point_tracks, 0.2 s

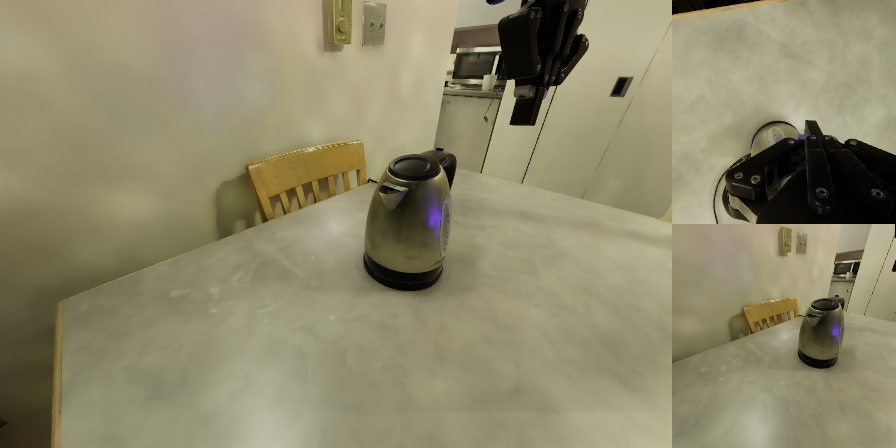R 210 -122 295, -8 95 30, -88 8 -47, 0. Camera 363, -1 -86 -52
0: (561.6, -19.2, 0.259)
1: (530.6, 114.7, 0.300)
2: (520.7, 112.5, 0.290)

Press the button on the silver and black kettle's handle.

0: (532.0, -11.8, 0.295)
1: (506.1, 106.9, 0.339)
2: (497.0, 105.0, 0.329)
